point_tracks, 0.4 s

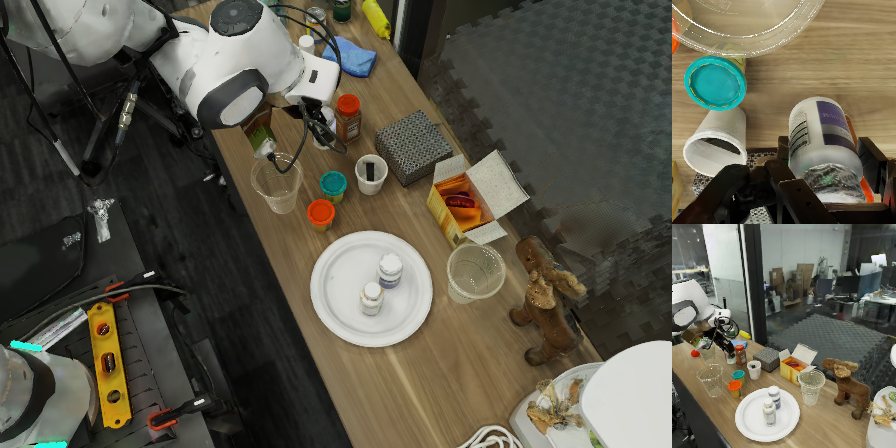R -26 -179 1001, 29 26 92, -44 -82 37, 47. Camera 948, 0 -42 -91
0: (299.4, 96.5, 0.890)
1: (330.0, 141.3, 0.988)
2: (314.6, 114.3, 1.013)

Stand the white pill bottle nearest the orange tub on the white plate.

0: (299.0, 96.2, 0.888)
1: (324.8, 133.3, 0.993)
2: (318.7, 122.3, 1.003)
